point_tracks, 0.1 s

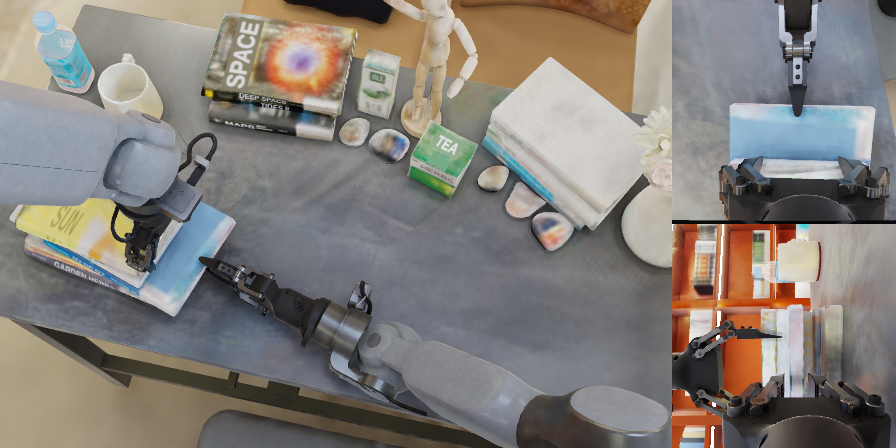R -190 60 1070, -89 -42 18, 0 38 92, 28. L -244 28 1058, -5 36 93, -46 82 -34, 87. Camera 1077, 0 -38 -92
0: (278.5, 300.5, 1.049)
1: (204.8, 259.1, 1.048)
2: (210.1, 269.8, 1.092)
10: (153.3, 213.0, 0.946)
11: (149.0, 274.3, 1.040)
12: (188.0, 213.5, 1.076)

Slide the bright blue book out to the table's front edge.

0: (267.0, 295.0, 1.051)
1: (193.3, 253.8, 1.050)
2: (199.1, 264.8, 1.095)
10: (153.2, 212.8, 0.946)
11: (149.0, 274.1, 1.040)
12: (188.1, 213.3, 1.076)
